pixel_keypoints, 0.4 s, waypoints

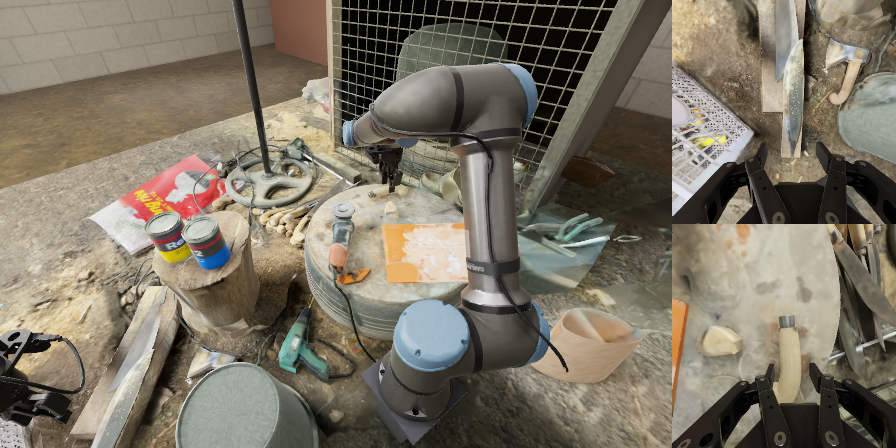R 197 -144 1181, 2 75 66, -34 -62 71, 56. L -571 386 616, 6 76 64, 100 -7 -2, 74. Camera 919, -1 -75 -66

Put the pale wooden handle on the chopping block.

R555408508554453519550445495 L168753500238788500189792500
